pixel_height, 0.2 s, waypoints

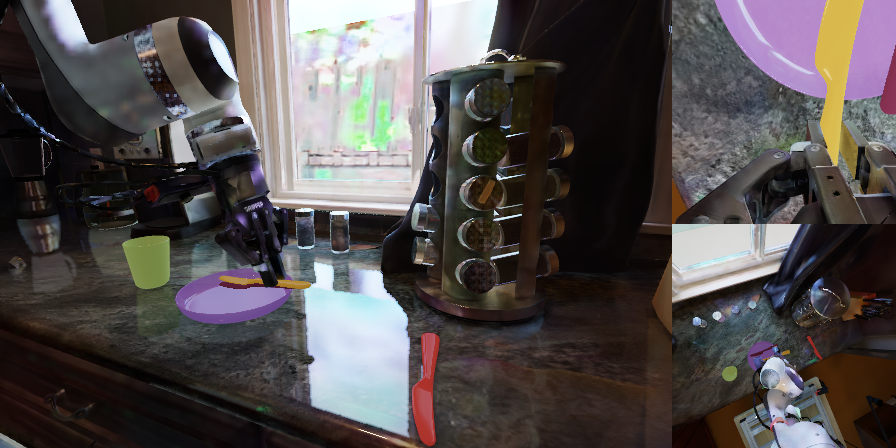R -96 185 481, 29 95 -9, 45 -5 89, 15. Camera 252, -1 23 97, 100 3 0

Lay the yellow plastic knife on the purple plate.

R263262078501499496486
